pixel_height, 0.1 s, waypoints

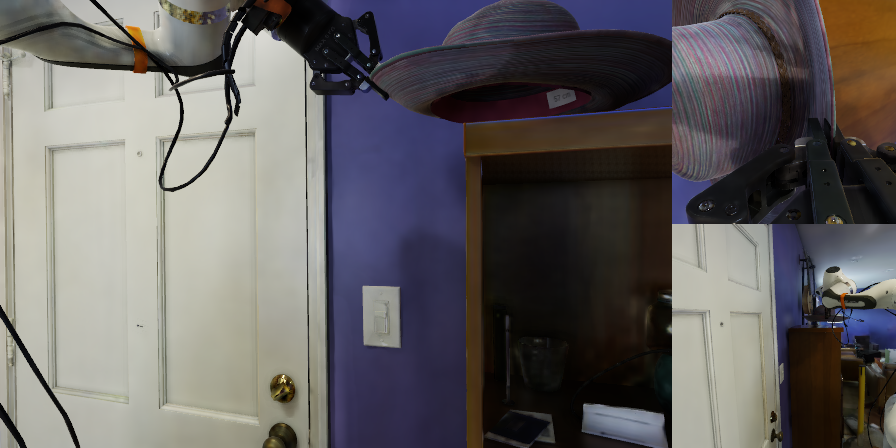R 66 -180 583, 72 68 -16, -65 74 18, 7. Camera -100, 0 0 100, 100 1 0

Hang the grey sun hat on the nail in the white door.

R383080091498499498493
